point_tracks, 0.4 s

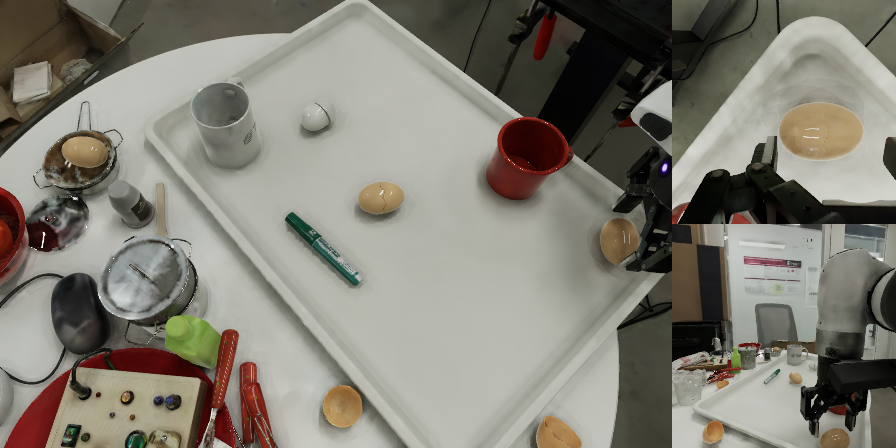R 366 17 606, 0 47 88, -15 87 -46, 77. Camera 596, 0 -45 -89
0: (685.0, 186.4, 0.500)
1: (619.3, 204.7, 0.628)
2: (629.1, 272.2, 0.583)

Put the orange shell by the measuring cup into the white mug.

0: (640.3, 195.1, 0.433)
1: (569.6, 233.3, 0.549)
2: (583.9, 269.9, 0.528)
